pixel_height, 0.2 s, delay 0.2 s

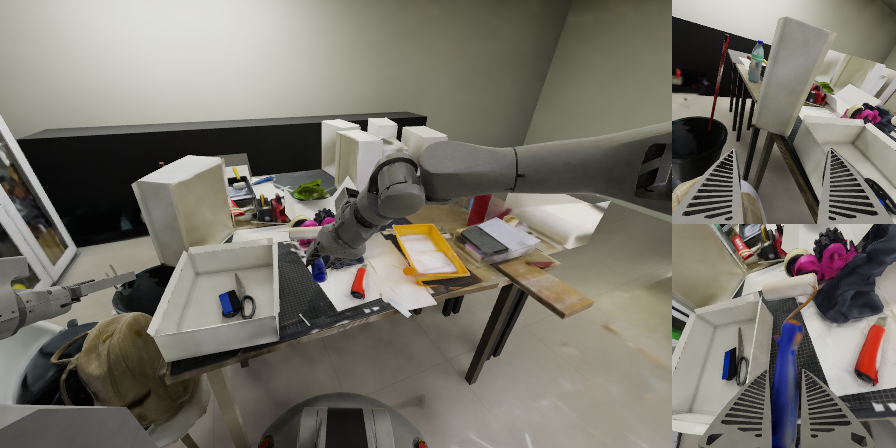R -44 423 540, -42 80 43, 91 35 23, 39. L -547 448 502, 19 40 89, 96 -28 -8, 113. Base. Camera 590, 0 50 87, 100 0 0

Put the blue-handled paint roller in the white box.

R299265166501496500461 L110280142500500500501 B500500500
